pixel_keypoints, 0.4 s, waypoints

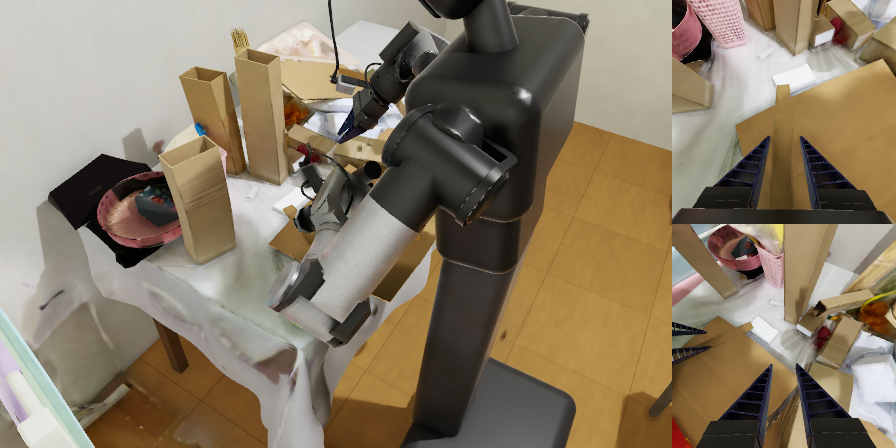R 11 -218 1332, -67 55 50, -4 -69 72, 35. L -58 -4 1248, -34 12 93, 87 -34 36, 45. Camera 928, 0 -72 -70

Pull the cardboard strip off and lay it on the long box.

R539308509505367508505346511 L490498509488500510461516508
